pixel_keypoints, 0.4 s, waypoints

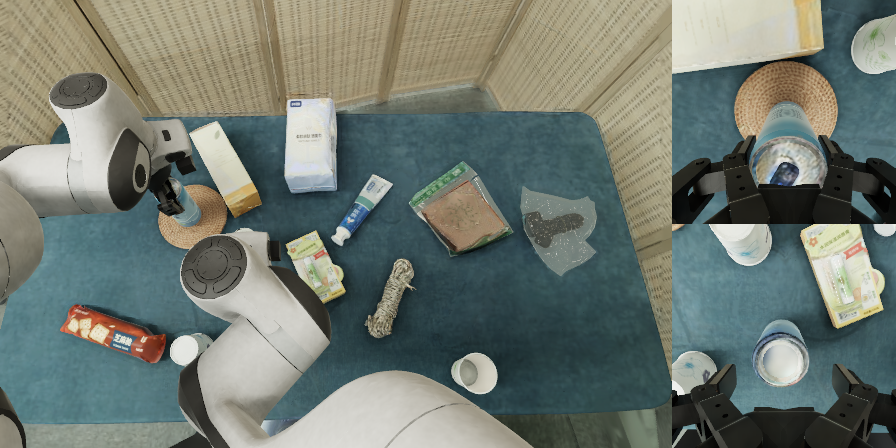R -128 151 713, -1 33 94, 100 -4 3, 85. L -330 -58 811, -2 34 94, 39 87 -31, 54. Camera 876, 2 -33 -94

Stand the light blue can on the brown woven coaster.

R417615540400632533458627534 L314416499345488494332427504
